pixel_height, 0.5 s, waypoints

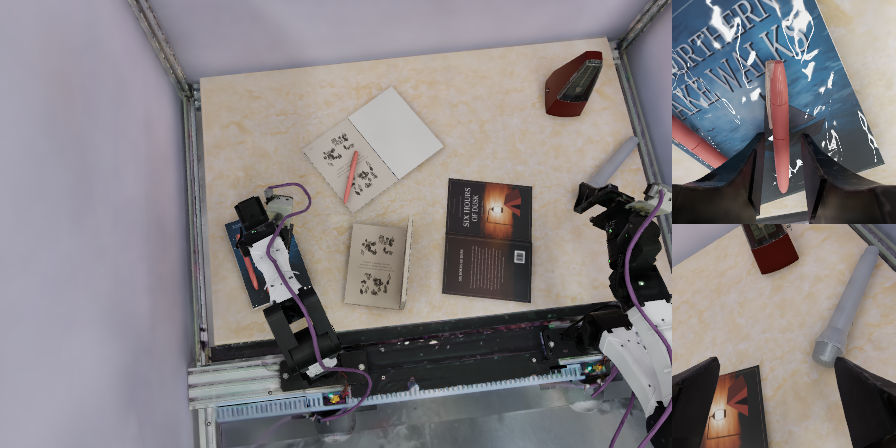R 581 1181 394, 17 29 94, 91 32 -26, 90. L -143 1334 284, 4 97 22, 99 -1 -15, 29. Camera 1370, 0 96 27, 100 0 0

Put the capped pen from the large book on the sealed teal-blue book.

R603194189 L288230111502500500501
